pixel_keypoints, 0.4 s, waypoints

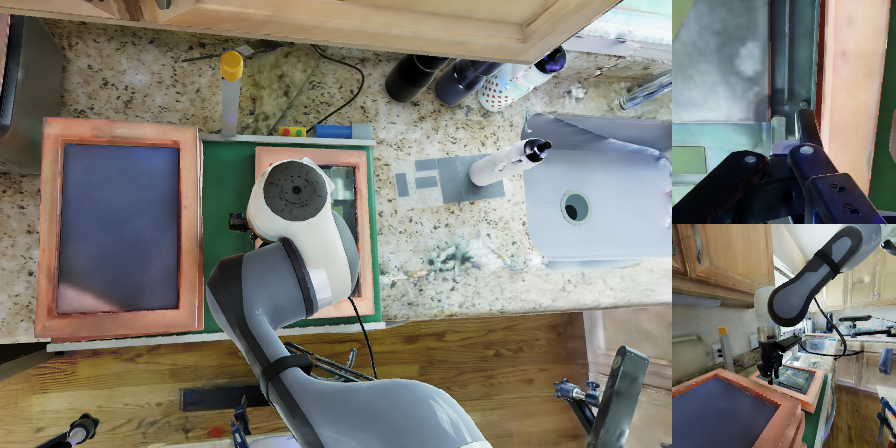R -123 8 808, -23 14 96, -97 0 -24, 36. Camera 934, 24 -13 -96

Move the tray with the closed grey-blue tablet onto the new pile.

R432473307444493339404493334
